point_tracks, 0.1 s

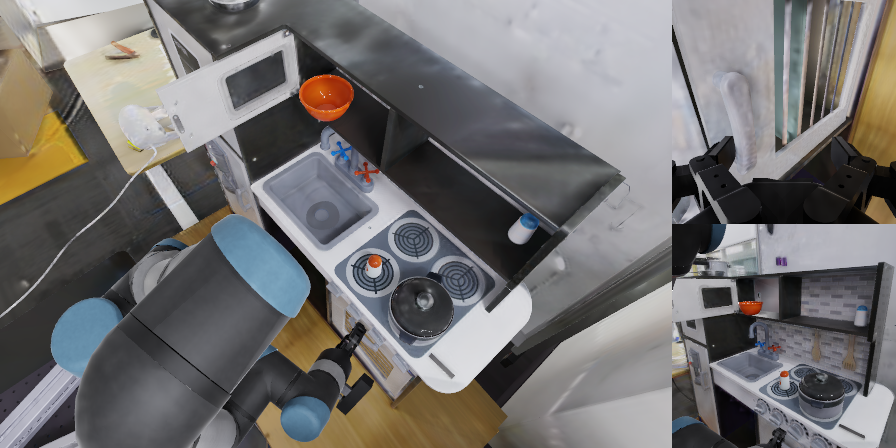R 31 273 934, 30 -20 93, -55 76 35, 84. Camera 1313, 0 -52 -85
0: (333.5, 366.6, 0.822)
1: (361.8, 324.5, 0.915)
2: (336.9, 353.3, 0.952)

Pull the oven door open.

0: (335.1, 365.4, 0.828)
1: (363.0, 323.6, 0.922)
2: (338.3, 352.4, 0.958)
